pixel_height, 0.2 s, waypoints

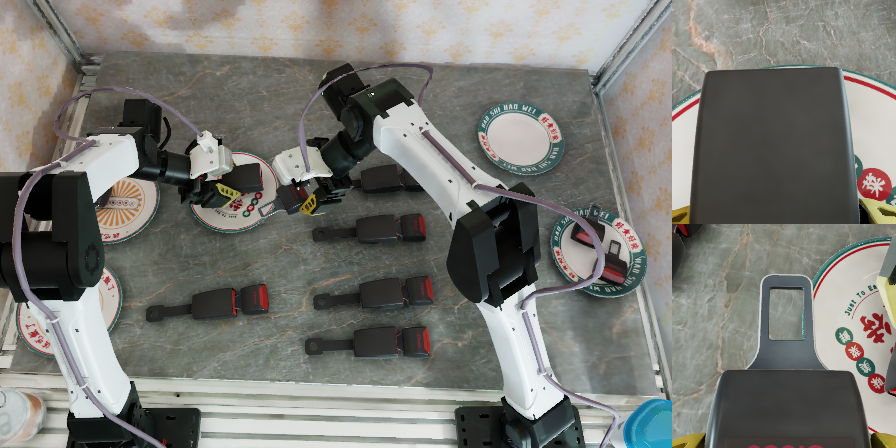R -47 717 366, -65 72 -26, -49 -13 86, 53. L -176 792 430, 79 60 13, 14 4 -99, 49. Camera 839, 2 92 40, 100 -2 0

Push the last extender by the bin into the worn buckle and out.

R294203106491497500458 L238183042498502494457
